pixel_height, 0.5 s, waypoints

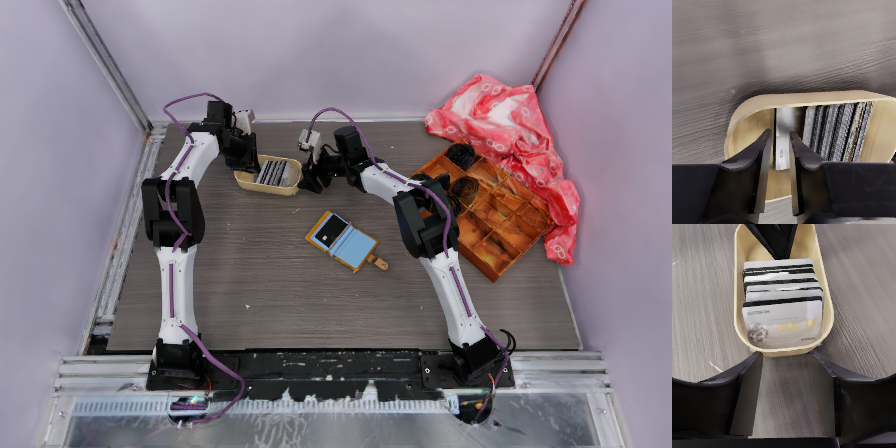R -106 924 668, -89 40 24, 26 1 96, 50. L -248 936 710, 32 84 43, 95 -27 -17, 18. Camera 966, -1 87 49, 100 2 0

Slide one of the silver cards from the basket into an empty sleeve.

R303177042 L255170021500500500501
